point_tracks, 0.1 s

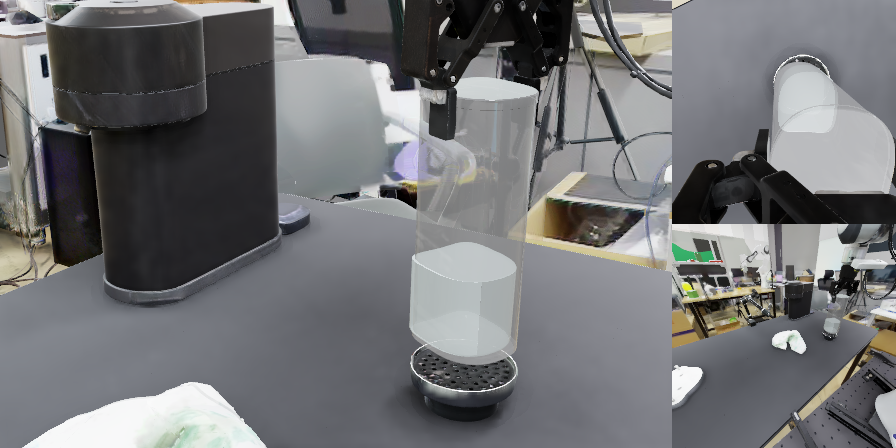R 112 -73 630, -1 94 34, -83 18 -52, 74. Camera 381, 0 -94 -34
0: (495.3, -39.5, 0.589)
1: (528.4, 119.9, 0.655)
2: (435.8, 135.2, 0.606)

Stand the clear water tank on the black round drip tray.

0: (490.0, -23.8, 0.592)
1: (505.4, 136.6, 0.647)
2: (452.0, 146.1, 0.619)
